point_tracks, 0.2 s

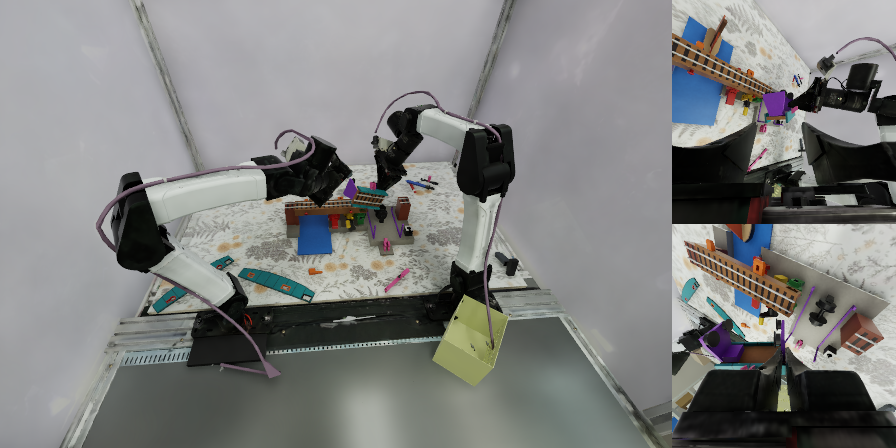R 138 -110 894, -48 58 65, 83 6 56, 5. L 4 -112 763, 25 -28 93, 64 -67 -37, 74. Camera 707, 0 -73 -69
0: (404.0, 161.4, 0.816)
1: (376.7, 188.6, 0.887)
2: (382.5, 189.6, 0.901)
10: (324.9, 189.6, 0.652)
11: (349.0, 169.3, 0.746)
12: (326.5, 194.7, 0.781)

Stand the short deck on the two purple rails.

0: (406.7, 160.0, 0.807)
1: (380.8, 186.1, 0.889)
2: (386.1, 187.9, 0.896)
10: (331.9, 191.8, 0.670)
11: (348.3, 171.5, 0.772)
12: (320.9, 192.3, 0.794)
